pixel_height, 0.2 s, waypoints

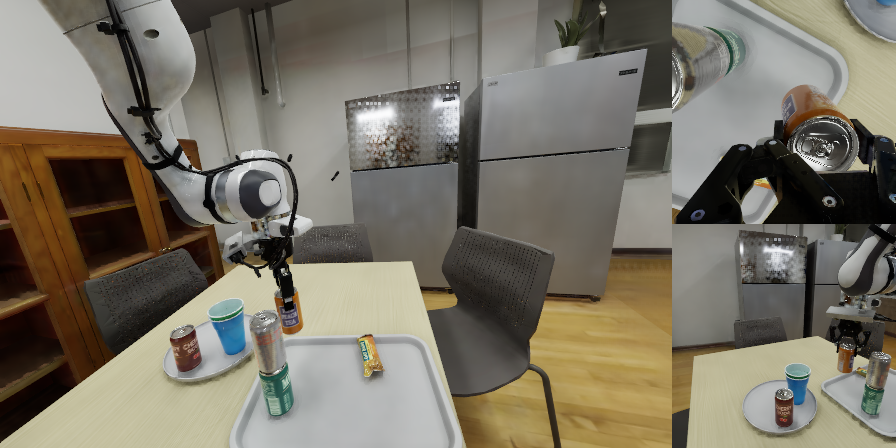R -151 306 538, 2 100 1, -38 -1 93, 58. Camera 482, -2 24 97, 99 10 0

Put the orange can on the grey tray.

R287320126501503502460
